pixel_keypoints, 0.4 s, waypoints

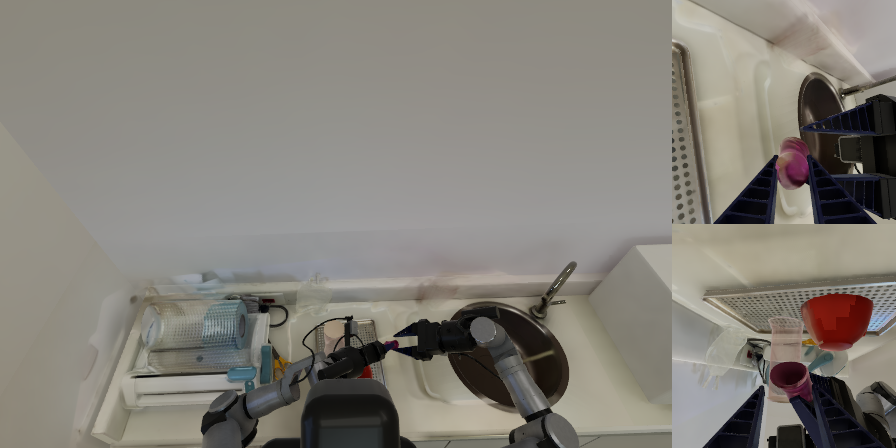R 191 375 1103, -76 30 57, -14 79 -60, 42. L 167 382 1102, 73 -11 67, 56 -47 -68, 26. Camera 1191, -3 -69 -72

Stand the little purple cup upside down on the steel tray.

R602666475565661475566686479 L527701500556679503549682497
